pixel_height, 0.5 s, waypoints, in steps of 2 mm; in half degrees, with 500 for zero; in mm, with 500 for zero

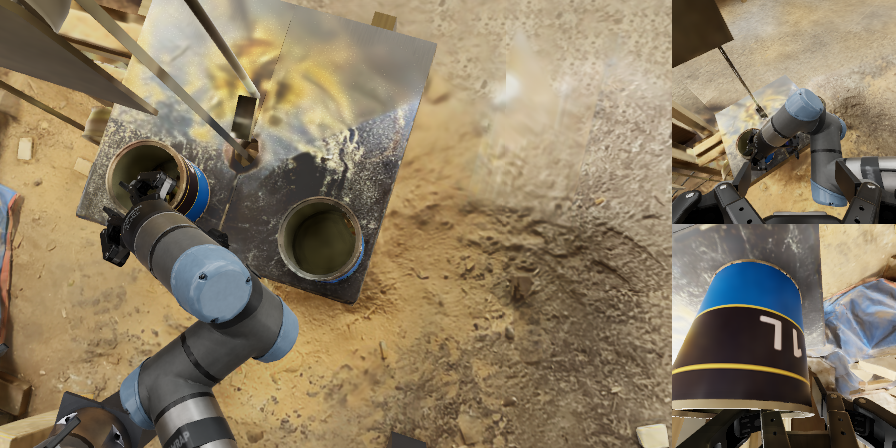R -385 866 29, -65 69 32, -53 -11 -84, 39. L -313 539 -145, 35 82 46, 67 12 -74, 87. Camera 1620, -9 100 0, 100 9 0

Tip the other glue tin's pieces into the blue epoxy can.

R120200376500500500461 L041384540500500500501
